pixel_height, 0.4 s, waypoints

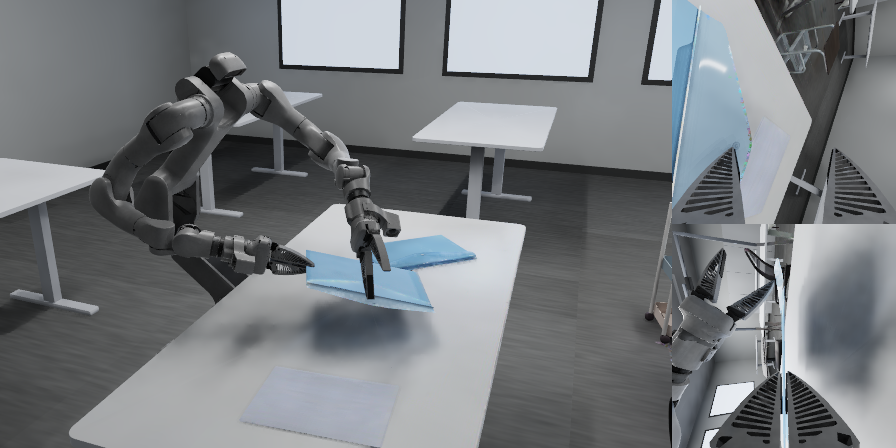R -73 693 1558, 97 25 5, -25 97 -2, 5. L 102 650 1368, 16 55 -82, 24 -82 -51, 118. Camera 838, 0 34 94, 100 0 0

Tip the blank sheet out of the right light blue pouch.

R305275130499509493495 L380260232500500499502
